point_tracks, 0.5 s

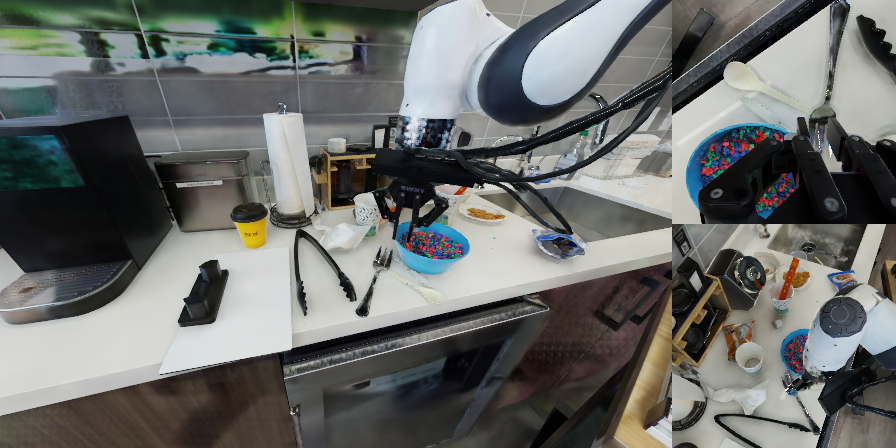R 133 21 465, -4 87 49, -94 -20 29, 25. Camera 370, 0 -87 -49
0: (414.2, 176.4, 0.406)
1: (413.6, 236.7, 0.458)
2: (391.0, 232.0, 0.471)

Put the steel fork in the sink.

0: (388.7, 181.9, 0.409)
1: (392.7, 241.3, 0.460)
2: (371.2, 236.5, 0.475)
